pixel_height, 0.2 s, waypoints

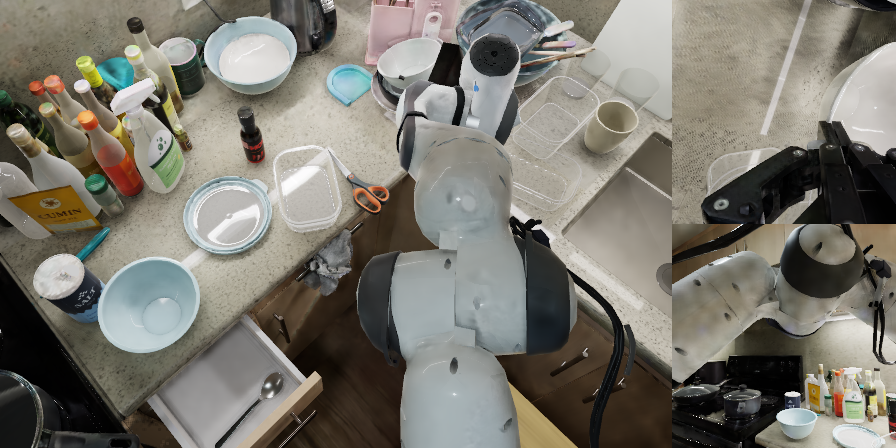R 297 867 723, 18 89 43, 38 -46 80, 4. Camera 1000, 0 88 47, 100 0 0

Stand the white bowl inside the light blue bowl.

R468110177499494498496
